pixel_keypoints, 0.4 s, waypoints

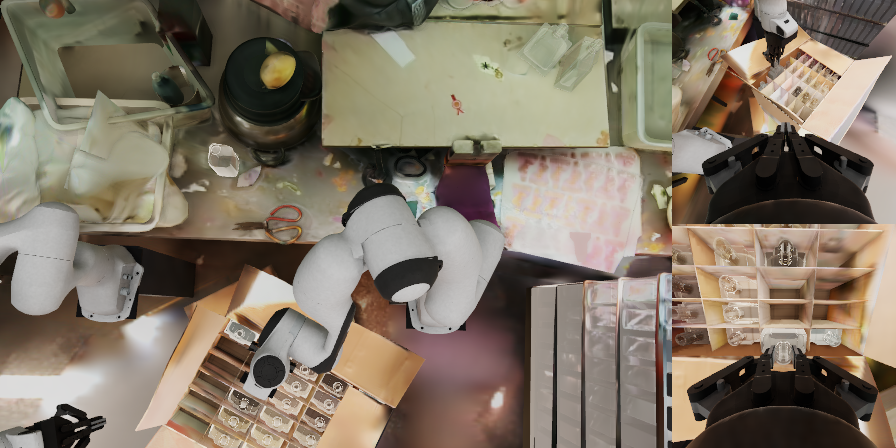R -173 357 1363, -10 14 99, -88 -48 -2, 26. L -531 442 1096, 51 3 86, 22 96 -16, 1. Camera 1456, 0 -17 -99

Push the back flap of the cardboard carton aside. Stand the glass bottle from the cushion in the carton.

R435697515437693513431688514 L207825500263802500261793499
